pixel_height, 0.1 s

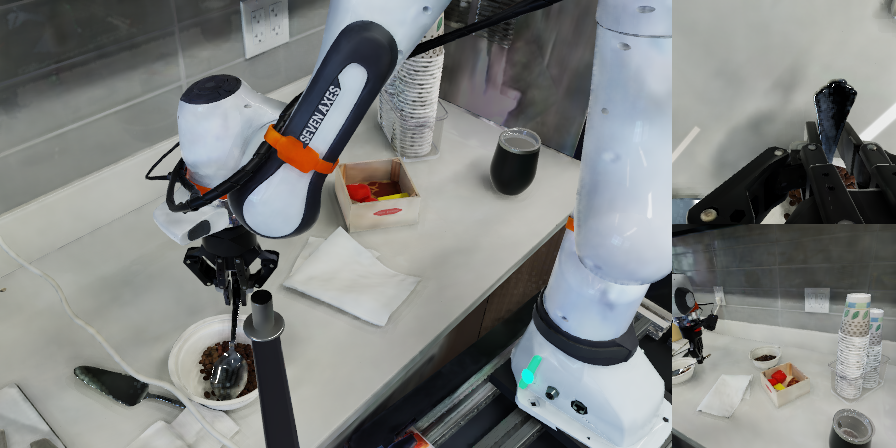R -137 673 624, -1 100 1, 100 1 -5, 16. Camera 745, 1 65 76, 100 -2 0

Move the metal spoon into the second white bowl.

R237296071500500500523
